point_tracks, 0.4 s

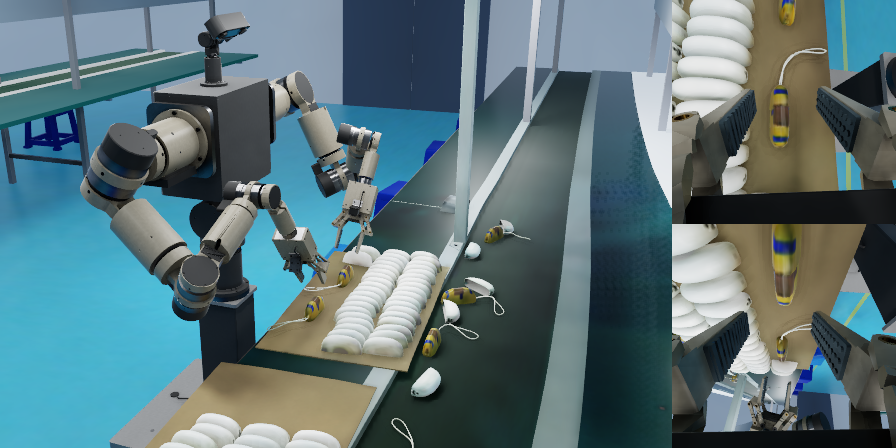R -59 136 1845, 27 63 73, -93 -3 37, 52. L 31 64 2034, -26 95 -15, -95 -23 21, 51. Camera 861, 0 -94 -34
0: (297.8, 249.3, 1.757)
1: (325.7, 279.0, 1.832)
2: (299.4, 277.3, 1.858)
10: (358.4, 206.0, 2.052)
11: (334.9, 244.2, 2.042)
12: (359.5, 250.2, 2.026)

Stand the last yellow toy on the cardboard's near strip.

0: (297.6, 249.0, 1.757)
1: (325.6, 278.6, 1.831)
2: (299.2, 277.0, 1.858)
10: (359.0, 206.0, 2.052)
11: (335.4, 244.1, 2.040)
12: (360.3, 250.3, 2.026)
